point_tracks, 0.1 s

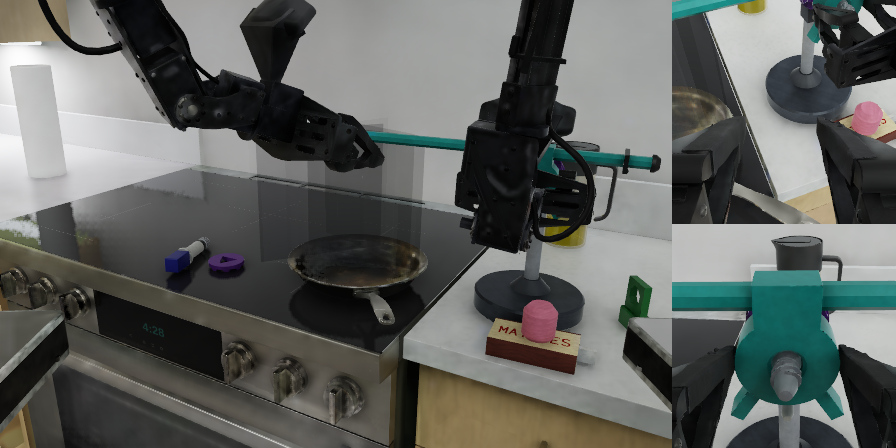R 248 -53 744, 44 -29 85, 90 14 -41, 58. L 28 -75 648, 76 11 64, 60 26 -75, 41. Camera 397, 0 -94 -33
0: (518.6, 207.2, 0.641)
1: (503.8, 178.1, 0.760)
2: (568.6, 185.2, 0.728)
10: (270.5, 131.8, 0.571)
11: (380.4, 159.7, 0.626)
12: (344.9, 150.1, 0.671)

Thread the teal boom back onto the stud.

0: (519.7, 206.2, 0.651)
1: (510.2, 177.9, 0.766)
2: (563.9, 184.0, 0.739)
10: (270.1, 132.0, 0.571)
11: (380.0, 159.7, 0.626)
12: (344.7, 150.2, 0.671)
